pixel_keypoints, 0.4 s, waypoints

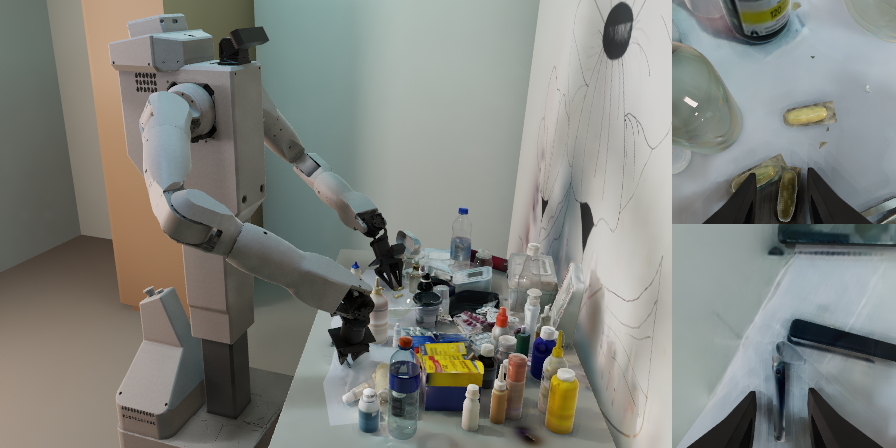R 29 342 1605, -12 77 62, 93 -14 35, 32. L 189 192 2006, 32 90 -31, -88 17 -44, 31. Camera 886, 0 -94 -34

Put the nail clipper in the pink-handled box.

R517653500503702501519697499 L545537502549591501565586503
